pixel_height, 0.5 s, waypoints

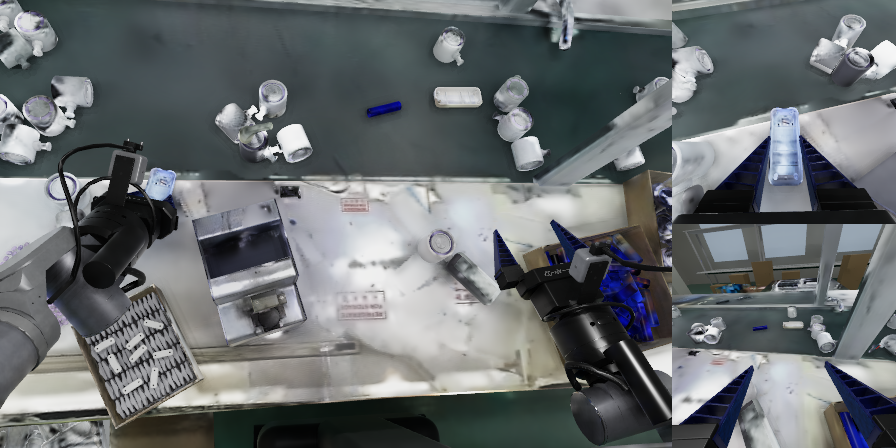R 416 682 215, -20 29 94, 98 1 21, 103. L -189 791 281, 11 72 69, 99 0 -16, 43. Camera 824, 14 95 29, 99 -15 0

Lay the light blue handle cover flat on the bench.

L154202029500500500457
